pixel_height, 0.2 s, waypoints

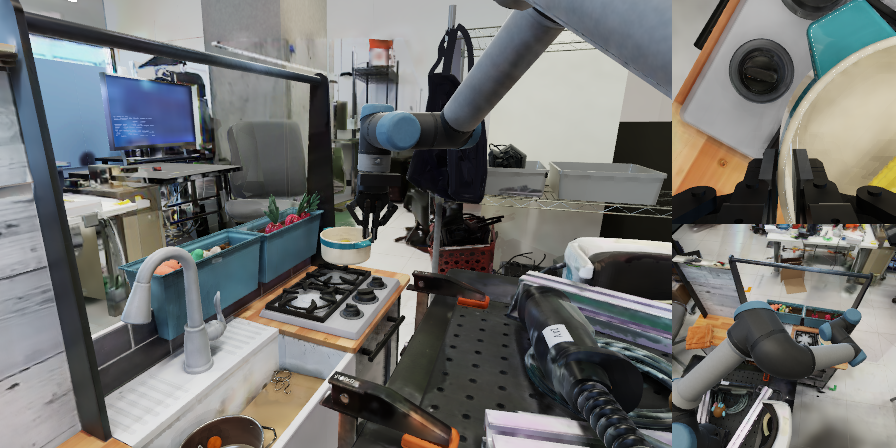R 82 260 912, -4 100 -1, -99 -4 -11, 7. Camera 502, 0 25 97, 100 0 0

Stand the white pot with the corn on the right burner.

R370237236499500500493
